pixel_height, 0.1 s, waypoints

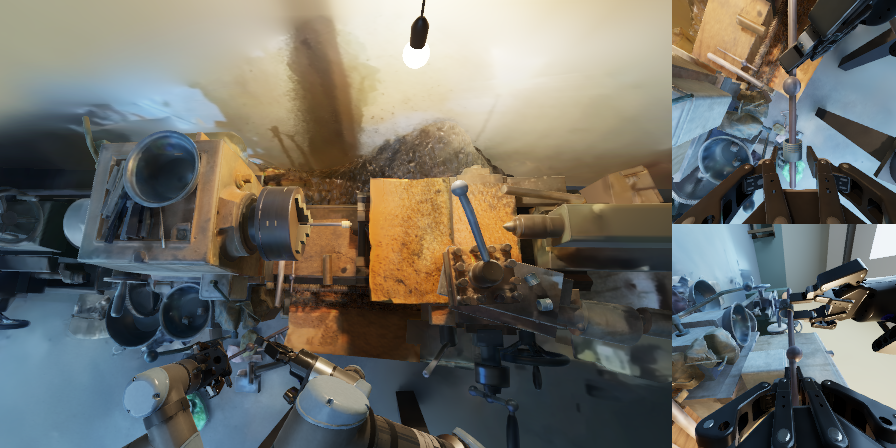R -333 927 -111, -91 4 42, 1 -100 10, 12. L -440 908 -169, -3 100 -1, 46 0 -89, 42. Camera 1050, -13 97 23, 99 13 0

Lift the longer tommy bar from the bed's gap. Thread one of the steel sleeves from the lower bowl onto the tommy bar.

R261341124500500499488 L213365167500500500501
